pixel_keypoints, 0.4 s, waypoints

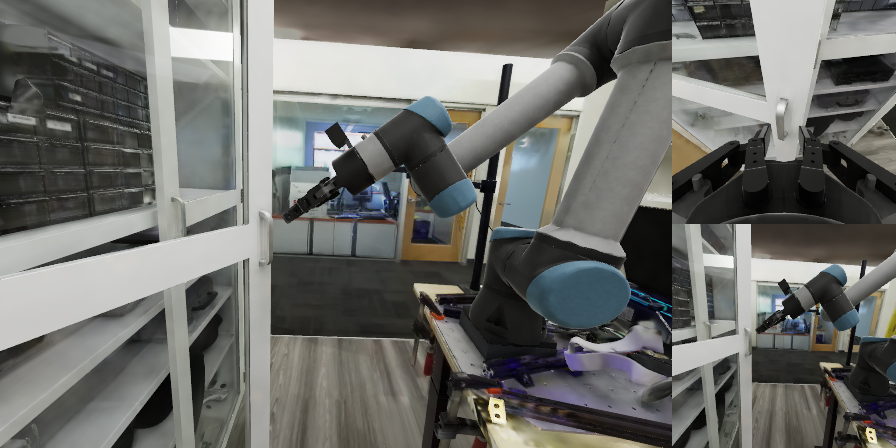R -76 -22 506, -82 54 21, 12 -19 97, 36. Camera 121, 6 -98 -20

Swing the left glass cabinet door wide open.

R515400632469449559465445559
